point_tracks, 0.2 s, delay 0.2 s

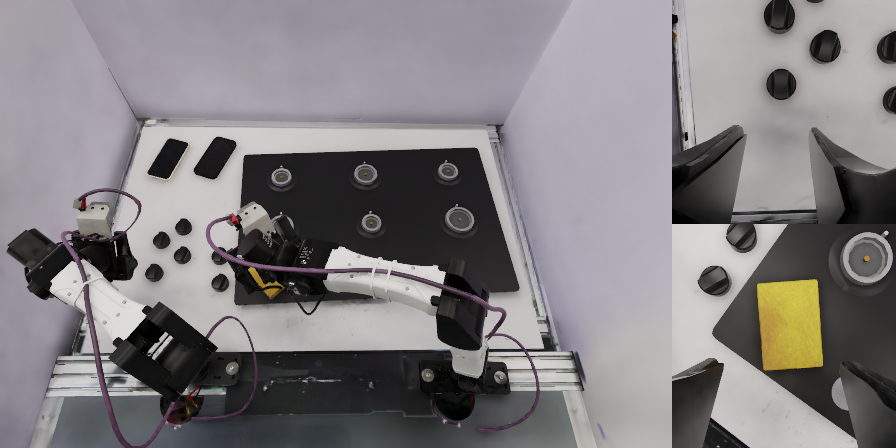R -155 80 887, -48 -17 86, 78 -54 32, 86. L -467 80 886, 1 -26 96, 100 2 -1, 46. Camera 992, 2 -50 -87
0: (285.3, 276.1, 0.783)
1: (244.4, 274.9, 0.869)
2: (284.9, 247.4, 0.904)
10: (88.8, 282.7, 0.771)
11: (136.7, 260.9, 0.886)
12: (106.6, 260.3, 0.887)

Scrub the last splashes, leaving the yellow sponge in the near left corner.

0: (286.5, 277.9, 0.791)
1: (246.7, 277.7, 0.879)
2: (286.5, 249.7, 0.913)
10: (88.8, 282.7, 0.771)
11: (136.9, 261.0, 0.886)
12: (106.6, 260.3, 0.887)
